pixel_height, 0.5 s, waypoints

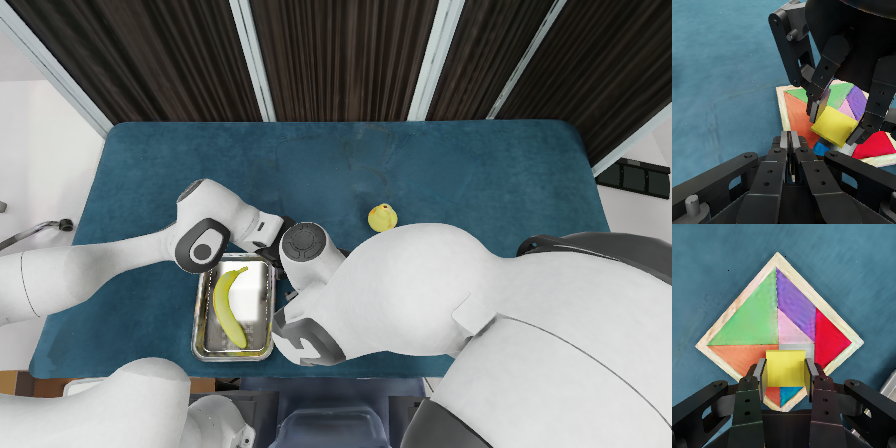R -50 837 193, 0 100 -1, -87 0 -50, 32. L -62 833 249, 68 67 -29, -39 0 -92, 1. Camera 877, 0 92 40, 100 0 0

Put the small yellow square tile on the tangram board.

R316293034500500500469 L312270041500500499499
